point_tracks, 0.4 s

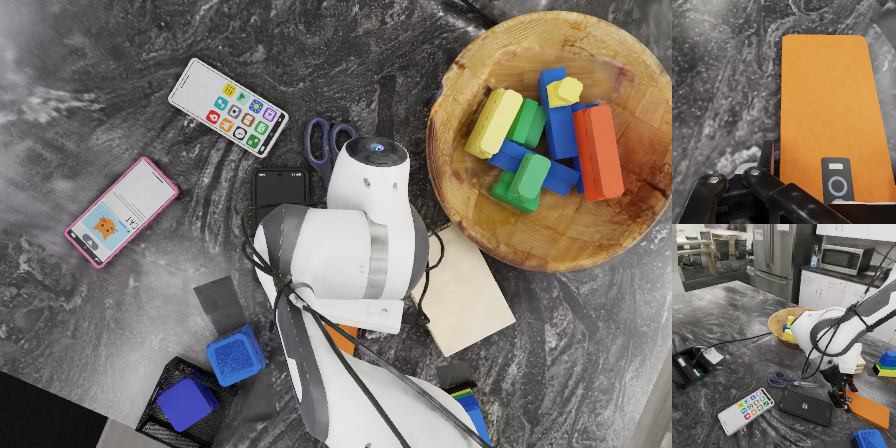R -7 153 961, -14 68 71, -98 -19 -1, 88. Camera 972, 0 1 -100
0: (344.0, 276.7, 0.876)
1: (367.5, 334.9, 0.962)
2: (295.4, 320.8, 0.961)

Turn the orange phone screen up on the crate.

0: (343.9, 277.8, 0.875)
1: (368.1, 336.2, 0.961)
2: (295.7, 322.4, 0.960)
